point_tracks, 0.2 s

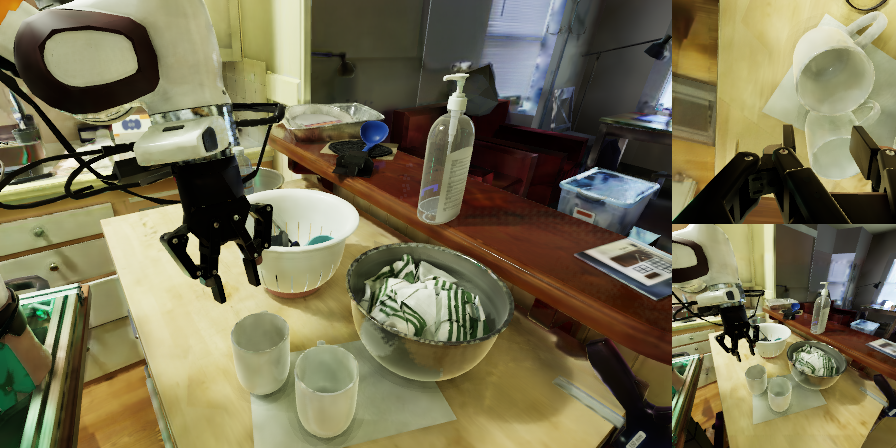R -127 78 484, 15 94 30, 71 -31 63, 45. Camera 494, 4 -88 -47
0: (213.5, 194.7, 0.448)
1: (212.9, 296.8, 0.464)
2: (258.1, 275.5, 0.505)

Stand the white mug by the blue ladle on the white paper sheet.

0: (207.5, 187.9, 0.445)
1: (205.8, 290.6, 0.461)
2: (251.0, 270.0, 0.503)
